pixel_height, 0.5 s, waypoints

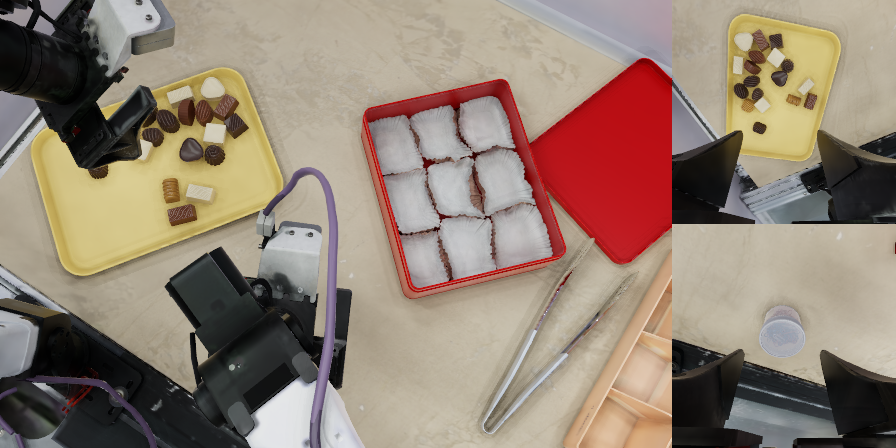R -61 670 39, 6 95 29, 99 -2 -13, 87. L -239 572 279, 42 88 24, 52 -1 -85, 87. Camera 751, 0 96 27, 100 0 0

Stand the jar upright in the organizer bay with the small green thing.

R287347055502501501500 L116115178500500500500
